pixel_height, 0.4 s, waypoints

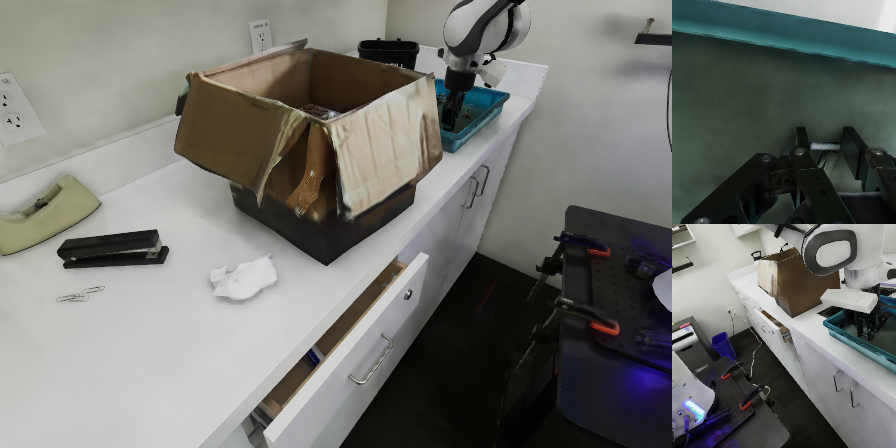R 311 423 909, 0 100 0, -50 -1 -86, 31. Camera 439, -1 64 76, 100 1 0

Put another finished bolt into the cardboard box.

R449130015500500500469
